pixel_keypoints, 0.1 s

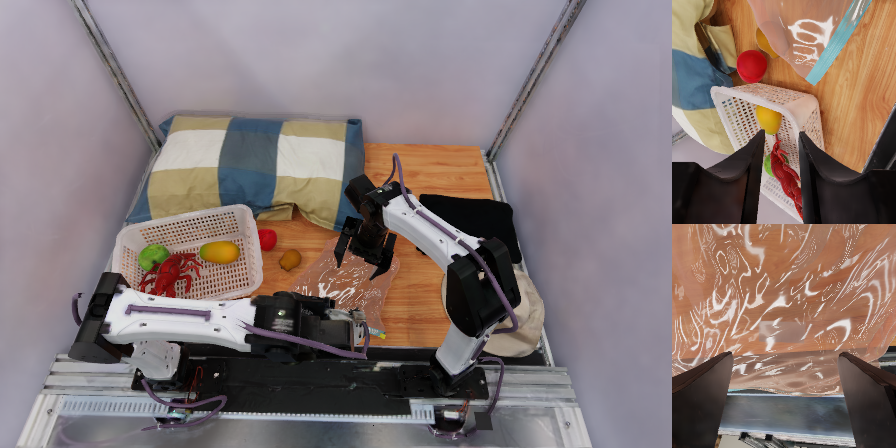R 50 106 882, -17 51 84, 94 35 -2, 80. L -82 158 737, 12 -13 98, -3 99 13, 24. Camera 919, 2 -54 -84

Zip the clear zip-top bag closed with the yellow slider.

R531532514503556513537575512 L455663494474653490479626495
